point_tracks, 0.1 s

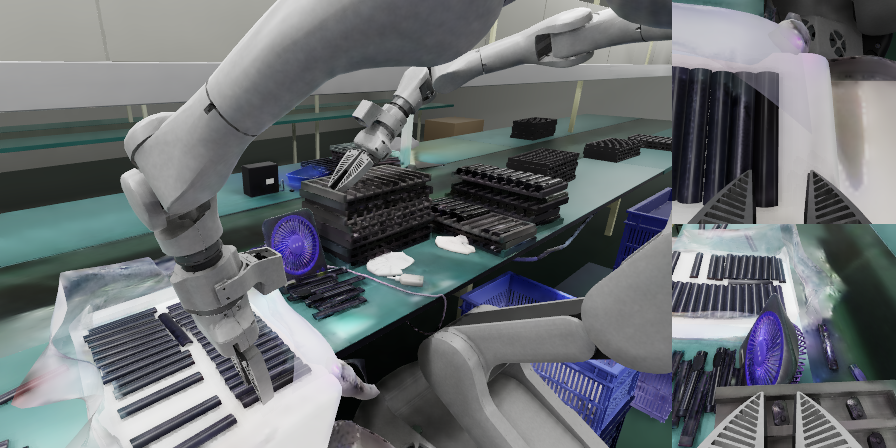R 4 -95 1024, -62 78 -7, -57 -39 73, 23. L -120 244 623, 18 85 49, 64 28 -71, 42. Camera 490, 0 -93 -36
0: (367.4, 149.0, 1.032)
1: (342.7, 188.6, 1.008)
2: (332.9, 183.1, 1.039)
10: (232.7, 327.7, 0.564)
11: (267.6, 396.6, 0.601)
12: (247.0, 374.0, 0.645)

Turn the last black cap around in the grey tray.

0: (367.6, 149.3, 1.033)
1: (341.1, 187.9, 1.014)
2: (334.8, 184.4, 1.034)
10: (233.2, 328.0, 0.564)
11: (268.0, 396.7, 0.601)
12: (247.6, 374.4, 0.645)
